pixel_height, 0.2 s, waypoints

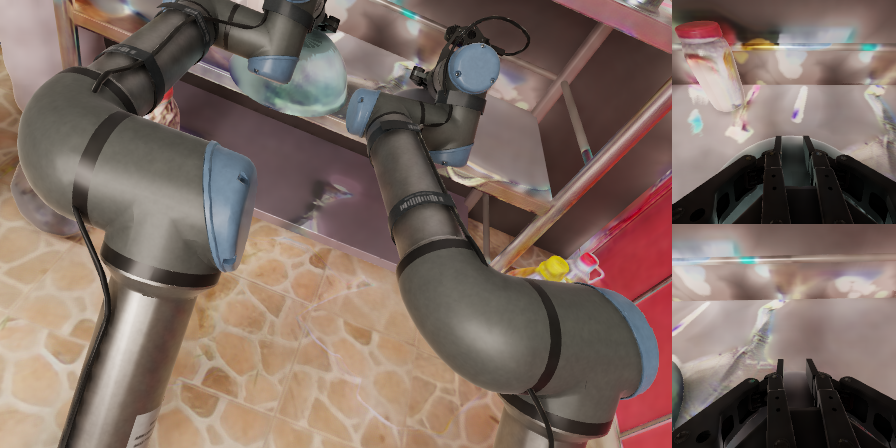R 371 449 876, 19 57 80, 97 -1 -23, 27. L 78 432 965, 19 56 80, 97 -1 -23, 26. Camera 998, 23 72 66, 95 -30 0

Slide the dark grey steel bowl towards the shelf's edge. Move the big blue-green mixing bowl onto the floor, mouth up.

R436085563500500500499 L307027568499500500501
